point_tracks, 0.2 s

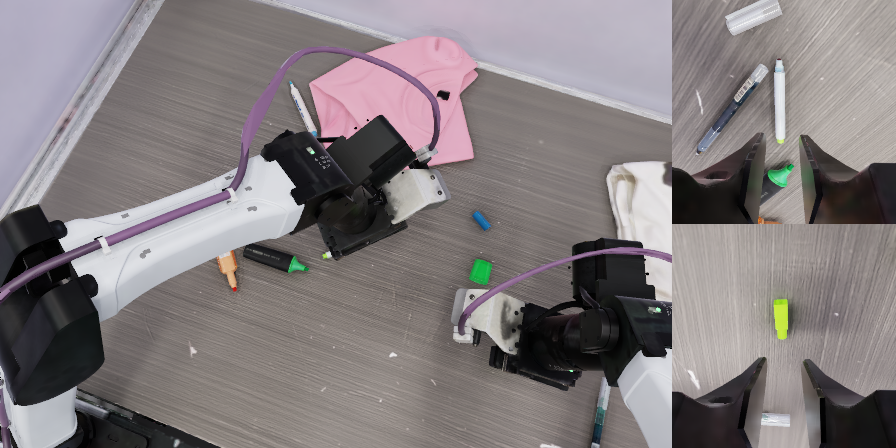R 243 165 660, -29 24 93, 26 -91 32, 28. L 20 18 714, 33 20 92, 35 88 -32, 26. Camera 740, -1 -34 -94
0: (597.1, 352.0, 0.549)
1: (523.5, 372.5, 0.652)
2: (528.8, 334.9, 0.668)
10: (319.5, 218.4, 0.603)
11: (356.4, 251.7, 0.707)
12: (344.6, 222.2, 0.721)

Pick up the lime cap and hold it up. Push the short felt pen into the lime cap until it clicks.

0: (590.5, 351.8, 0.550)
1: (516.0, 373.4, 0.652)
2: (520.3, 336.1, 0.668)
10: (319.3, 218.5, 0.603)
11: (356.1, 251.8, 0.707)
12: (344.4, 222.5, 0.721)
